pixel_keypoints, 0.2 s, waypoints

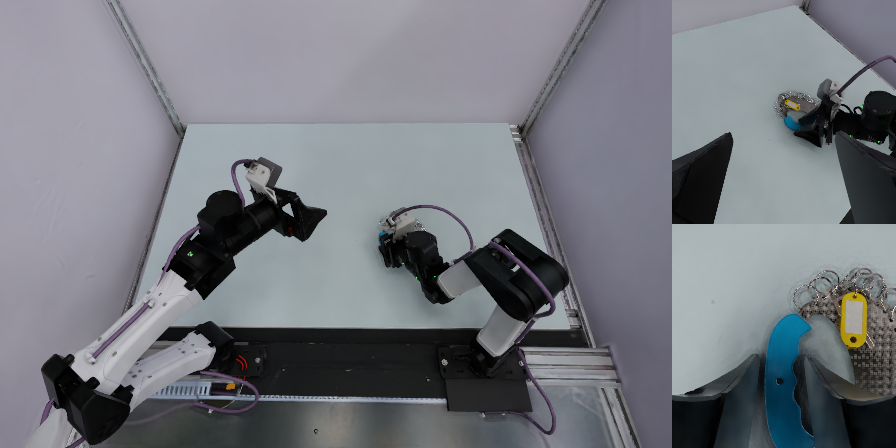R 143 56 1033, -41 -45 79, 88 -41 23, 38. L -63 -44 769, 68 -55 48, 72 41 -55, 85. Camera 939, -2 -51 -86

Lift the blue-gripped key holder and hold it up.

R576567502541541502561526504 L424518500
